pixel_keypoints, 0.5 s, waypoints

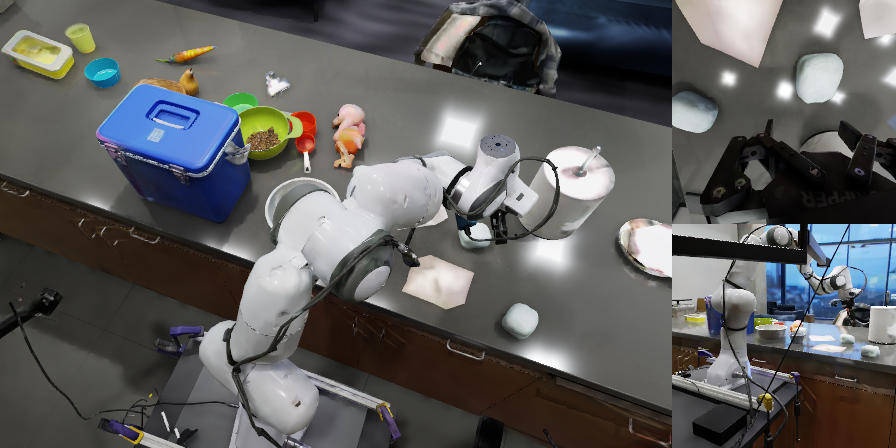R 421 10 1189, 27 49 83, 1 -86 51, 88. Camera 1141, 0 -52 -86

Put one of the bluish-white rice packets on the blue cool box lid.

R635481573641537570632488567
